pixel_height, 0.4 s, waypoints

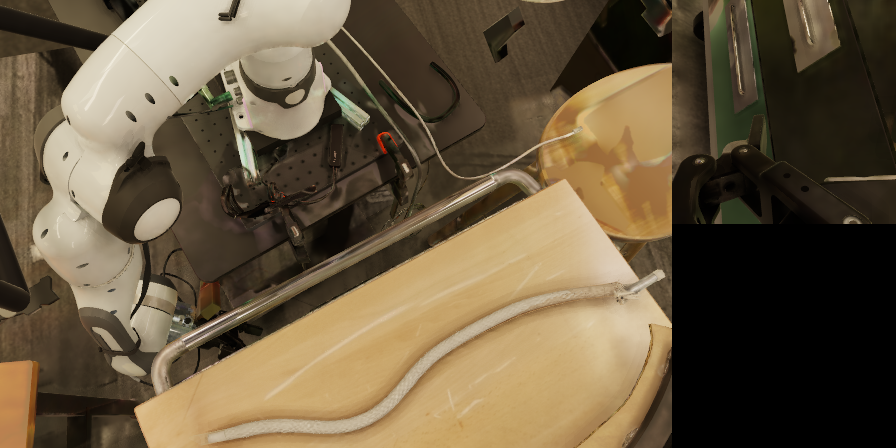R -156 1242 153, 87 46 -16, 24 -68 -69, 87. Camera 1514, 0 95 33, 100 0 0

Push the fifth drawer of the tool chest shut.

R265335273502499500501
